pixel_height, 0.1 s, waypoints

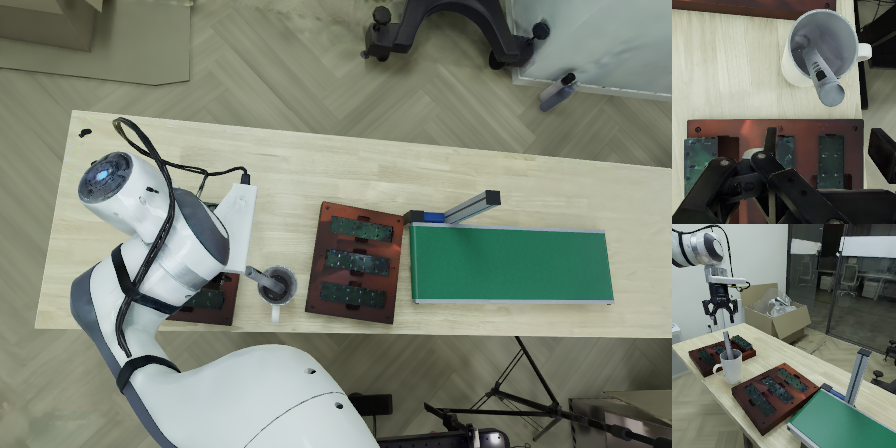R -59 779 89, 33 93 -15, -10 -13 -99, 70. Camera 1004, 18 96 20, 98 -18 0

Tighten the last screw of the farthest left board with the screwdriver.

R235263237501502492499
